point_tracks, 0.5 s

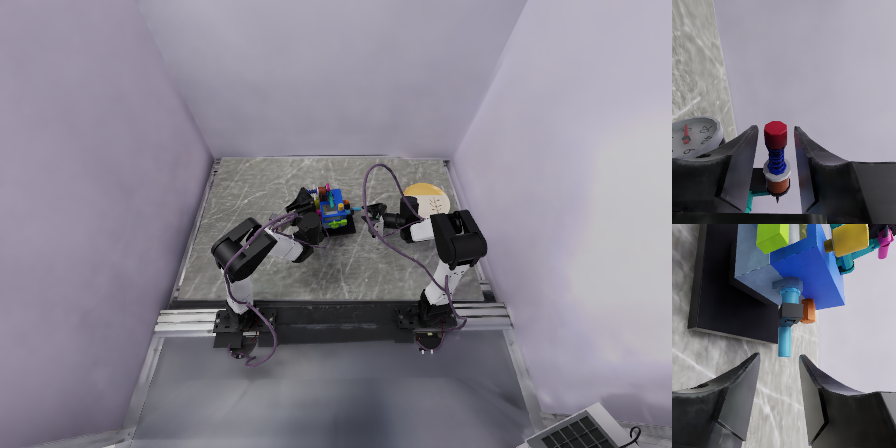R 110 -42 1027, -93 -13 35, -6 -87 -48, 40. L -123 -106 946, -48 -75 45, 5 -54 -84, 38. Camera 937, 2 -53 -85
0: (394.9, 216.8, 0.985)
1: (364.1, 220.0, 1.041)
2: (364.0, 206.2, 1.012)
10: (316.7, 219.5, 0.892)
11: (301.5, 189.5, 0.922)
12: (302.5, 199.6, 0.971)

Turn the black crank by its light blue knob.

0: (393.8, 216.1, 0.987)
1: (363.2, 219.6, 1.044)
2: (362.9, 205.7, 1.015)
